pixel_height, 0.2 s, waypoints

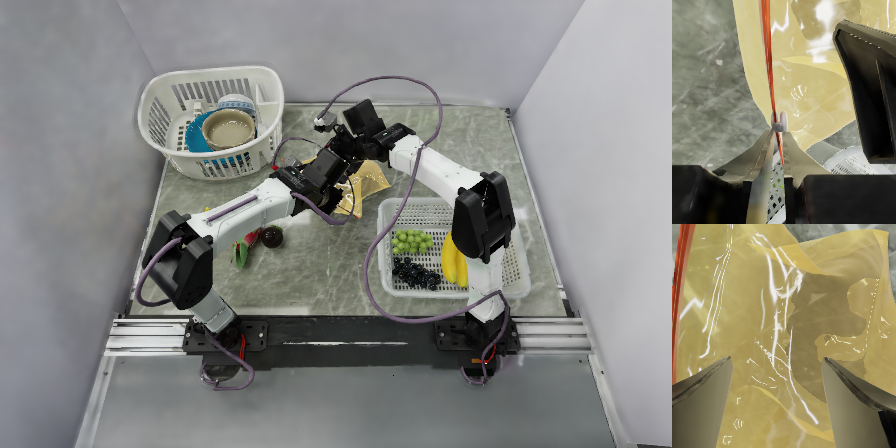R 6 783 580, -59 72 35, 51 0 86, 63. L 0 785 475, 11 83 54, 60 -49 64, 8. Camera 923, 1 88 47, 100 -1 0

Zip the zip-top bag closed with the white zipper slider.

R336168141499500499499 L339207139499498498492
